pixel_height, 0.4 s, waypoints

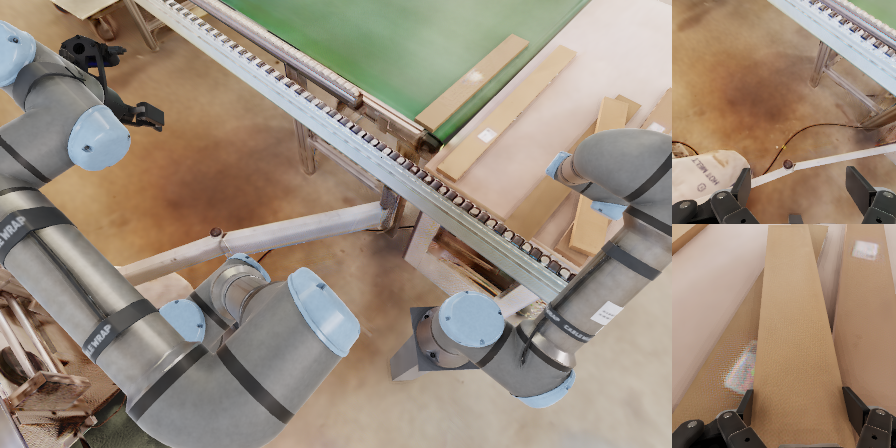R 860 928 710, 29 77 57, 89 0 -46, 82. L -412 539 518, -3 89 46, 100 0 6, 88. Camera 962, -1 88 48, 100 1 0

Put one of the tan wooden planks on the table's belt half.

R610159071501500499460
